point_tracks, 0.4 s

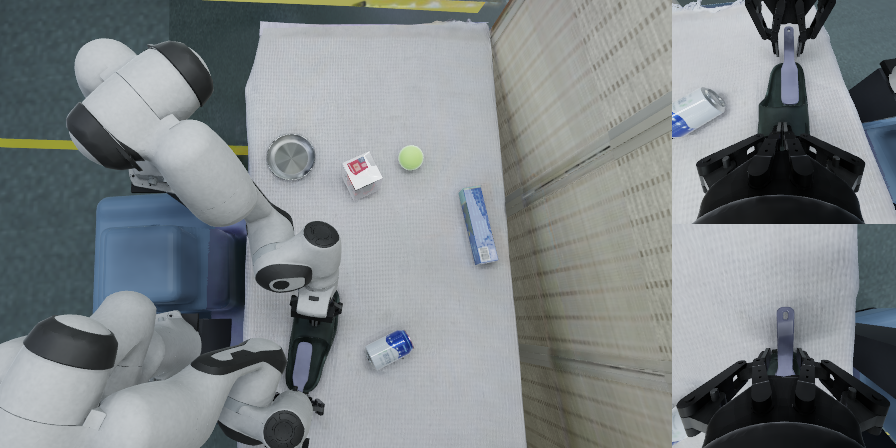R -94 426 1129, -1 20 98, -99 -15 2, 42. L -51 234 1140, -7 66 75, -99 -15 4, 1. Camera 1243, -1 -19 -98
0: (293.5, 408.3, 1.012)
1: (310.1, 401.0, 1.128)
2: (285.0, 396.9, 1.130)
10: (317.2, 292.4, 1.050)
11: (311.1, 318.3, 1.141)
12: (319.6, 319.7, 1.140)

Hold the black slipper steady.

0: (300.2, 406.5, 0.987)
1: (317.5, 400.8, 1.104)
2: (288.7, 395.1, 1.105)
10: (318.5, 293.5, 1.050)
11: (312.2, 319.1, 1.141)
12: (320.5, 320.4, 1.140)
